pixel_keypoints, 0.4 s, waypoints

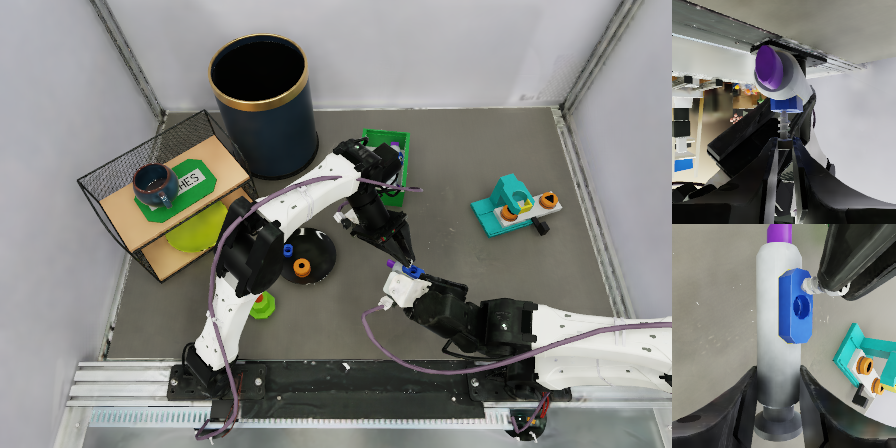R 193 126 883, -30 -34 89, 38 -90 -22, 32. L 135 67 871, 46 78 43, 73 -61 31, 13. Camera 965, -3 -48 -87

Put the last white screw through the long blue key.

R629641500594600496599587504 L545479485575546481569556486
